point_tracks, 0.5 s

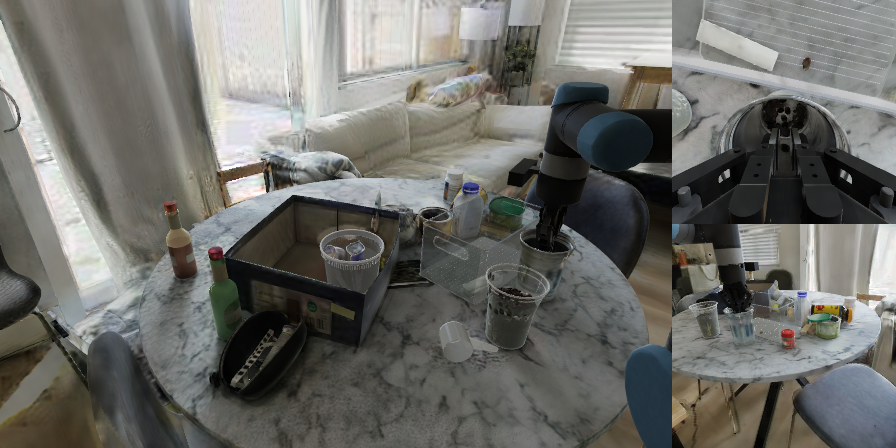R 401 48 795, 3 89 45, 61 -38 70, 10. Camera 520, -3 -89 -46
0: (558.4, 191.1, 0.740)
1: (542.9, 252.4, 0.784)
2: (547.0, 245.8, 0.805)

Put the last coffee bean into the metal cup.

0: (558.5, 191.7, 0.740)
1: (541.9, 254.6, 0.779)
2: (548.0, 244.7, 0.811)
